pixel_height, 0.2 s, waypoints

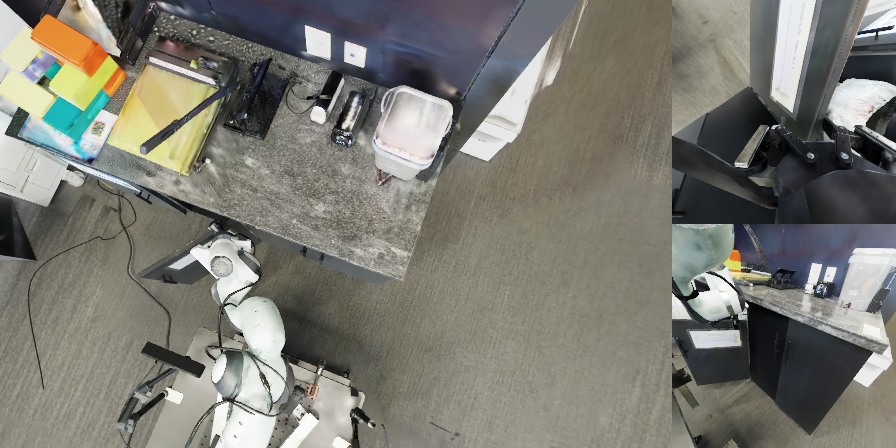R -411 1645 272, -20 86 46, -60 -48 64, 65. Camera 1833, 0 98 18, 100 0 0

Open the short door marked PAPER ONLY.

R225236182497489501499
